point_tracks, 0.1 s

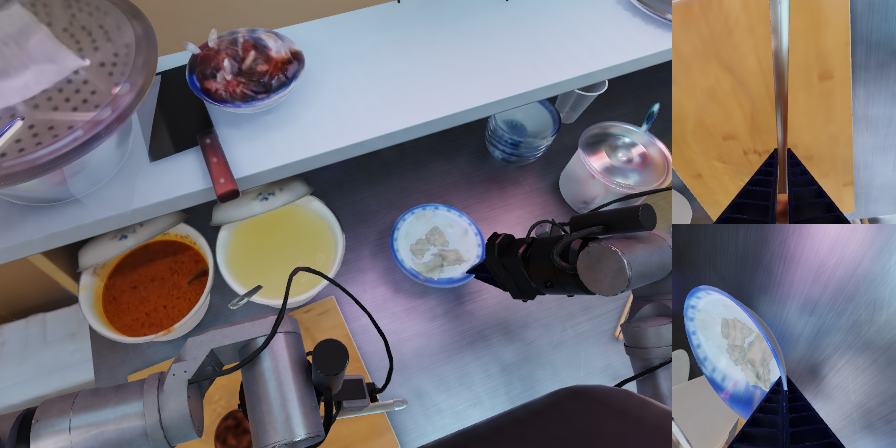R 248 87 826, -41 9 91, 58 79 18, 3. L -71 297 676, 0 52 85, 19 84 -51, 11. Camera 817, 0 -51 -86
0: (524.0, 272.2, 0.717)
1: (468.8, 266.8, 0.824)
2: (475.5, 276.6, 0.828)
10: (280.0, 409.7, 0.573)
11: (289.6, 434.9, 0.668)
12: (286.7, 413.0, 0.683)

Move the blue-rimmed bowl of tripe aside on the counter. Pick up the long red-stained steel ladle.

0: (526.0, 270.1, 0.710)
1: (470.4, 264.5, 0.817)
2: (476.1, 273.0, 0.821)
10: (279.7, 404.4, 0.567)
11: (289.1, 425.6, 0.665)
12: (287.3, 411.3, 0.675)
